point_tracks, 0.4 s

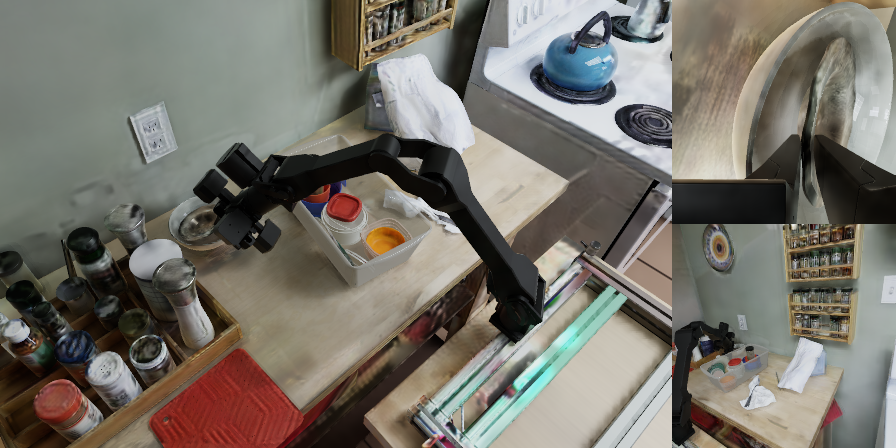R -233 -2 1007, -67 31 68, -67 -66 -35, 6. Camera 815, 0 -66 -75
0: (253.6, 202.8, 0.925)
1: (225.5, 227.3, 1.011)
2: (215.8, 218.9, 1.002)

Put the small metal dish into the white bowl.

0: (253.8, 193.6, 0.907)
1: (227.7, 221.7, 0.995)
2: (212.7, 208.4, 0.981)
